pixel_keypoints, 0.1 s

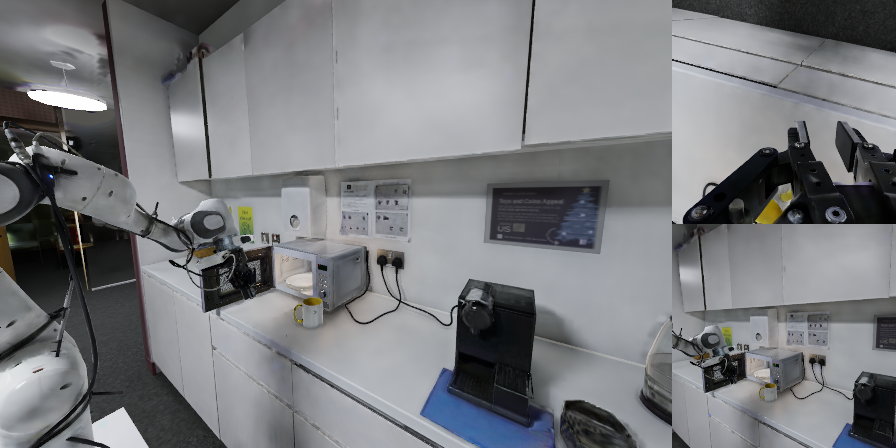R -298 244 846, 35 93 6, -82 28 50, 28. Camera 540, -2 -99 -13

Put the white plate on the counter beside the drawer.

R403558541423600554416603542
